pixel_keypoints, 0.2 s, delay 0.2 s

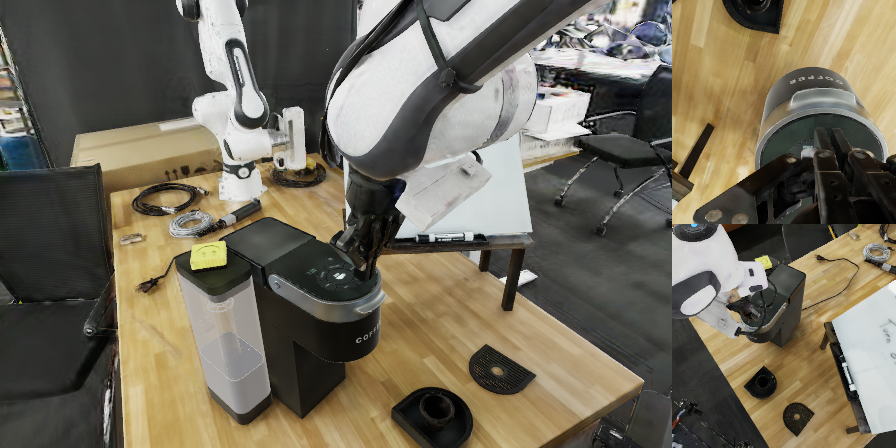R 38 63 567, -8 81 58, -67 39 -64, 7. Camera 669, -4 -87 -48

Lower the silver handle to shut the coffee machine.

R545479502539584496529595501
